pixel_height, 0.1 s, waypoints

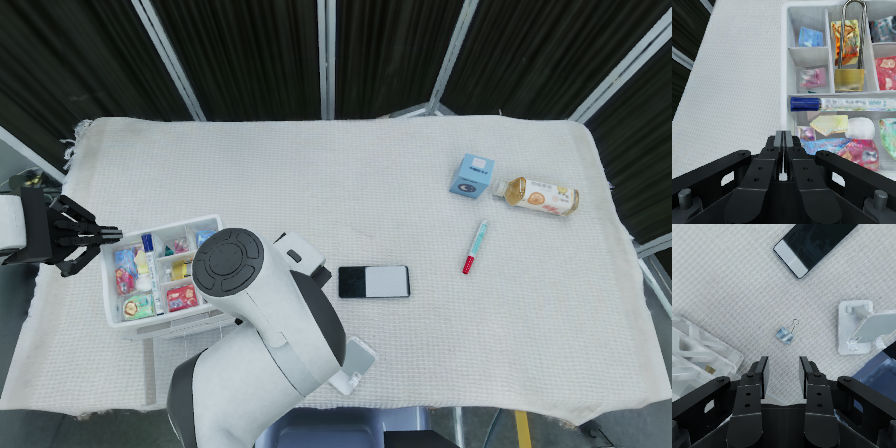R -79 654 93, 5 100 1, 75 -3 -66, 28. L -377 588 206, 42 85 32, 22 24 -94, 1. Camera 851, 1 93 36, 100 -1 0

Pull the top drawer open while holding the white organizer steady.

R266311243498452502495 L109238259498499499499
